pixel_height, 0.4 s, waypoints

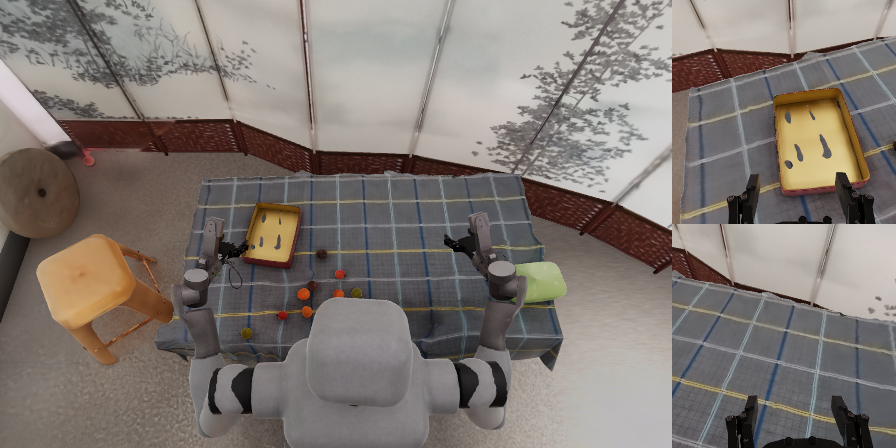R 374 1138 582, -18 57 80, 97 -4 25, 70. L -325 1143 568, 19 57 80, 97 3 -25, 70. Camera 1397, -1 88 48, 100 1 0

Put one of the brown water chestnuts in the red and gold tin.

L243241240496504502494
